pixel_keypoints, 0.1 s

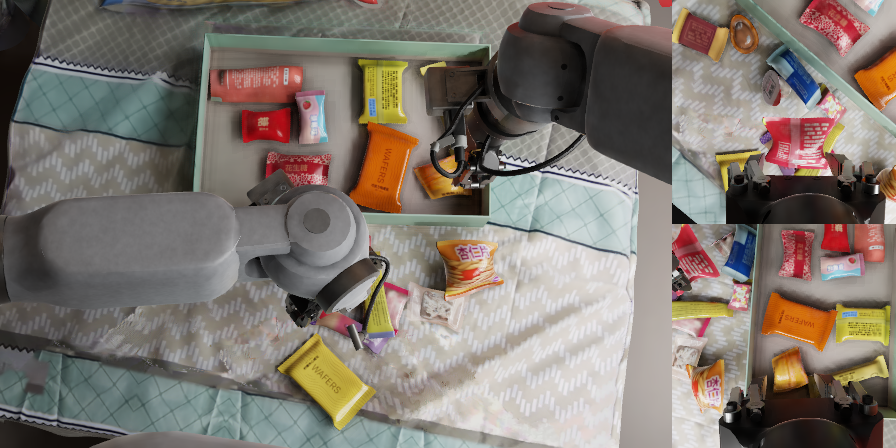R 135 -74 1116, -17 22 96, -8 -97 21, 53. L 3 80 1112, 8 22 97, 79 -60 7, 68. Camera 1170, 0 -23 -97

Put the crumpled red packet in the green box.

R639390500605476500608394500 L482553493523550493461608496
